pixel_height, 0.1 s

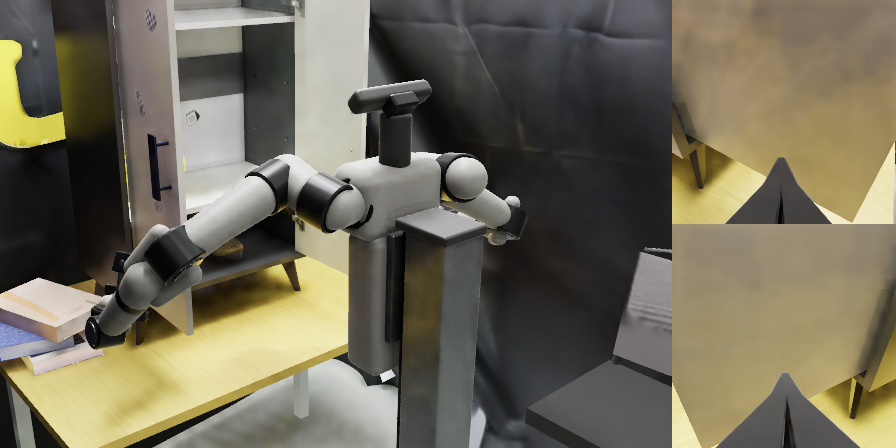R 75 723 1983, -98 8 -21, -21 -1 98, 0. L -407 731 1573, 38 13 92, 92 1 -38, 0. Base. Camera 968, 0 34 94, 100 0 0

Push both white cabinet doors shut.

R356223250502500498500 L155290233498501498500 B500500500
